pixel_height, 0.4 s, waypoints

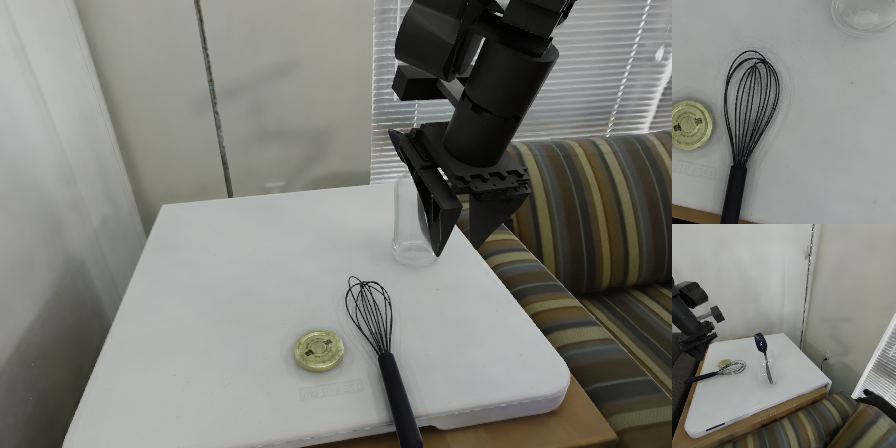R 122 246 372, -18 94 30, 94 8 34, 45. Camera 431, -1 51 86, 100 3 0

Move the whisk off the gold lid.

R421288136484512494501
